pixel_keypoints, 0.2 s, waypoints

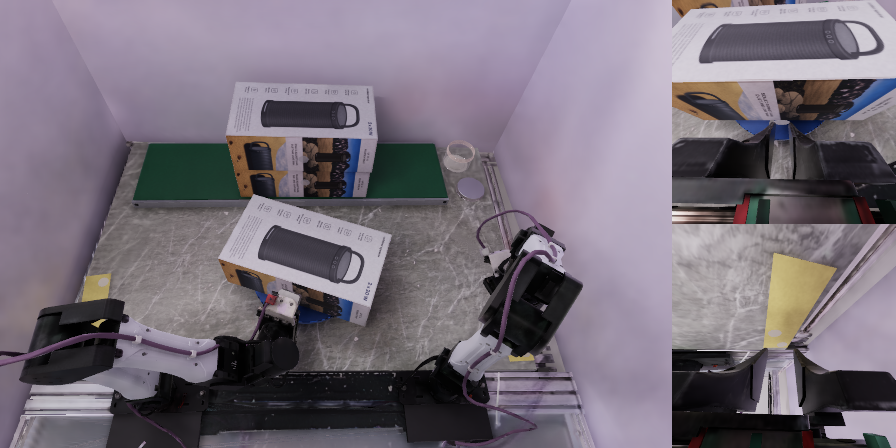R 426 223 963, 12 65 75, 95 -29 10, 43. L -102 187 905, 27 -62 74, 95 29 -11, 23. Camera 956, 5 -55 -83

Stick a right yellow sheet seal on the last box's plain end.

R686604531660655517685643524 L439677511467615510452608509
